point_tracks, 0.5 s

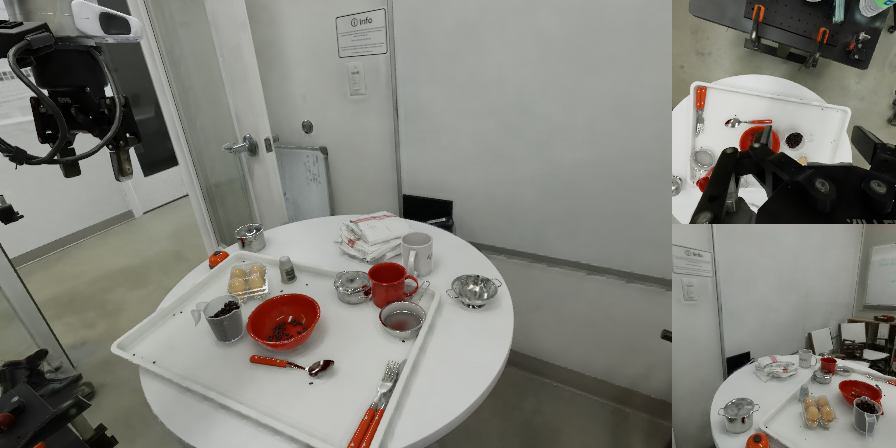R -318 -61 497, 2 93 36, -95 -9 30, 85. Camera 583, -13 -89 -44
0: (73.9, 83.2, 0.453)
1: (129.6, 181.0, 0.481)
2: (70.2, 176.6, 0.512)

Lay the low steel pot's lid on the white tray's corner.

0: (156.5, 114.3, 0.523)
1: (199.9, 196.6, 0.555)
2: (152.8, 193.2, 0.585)
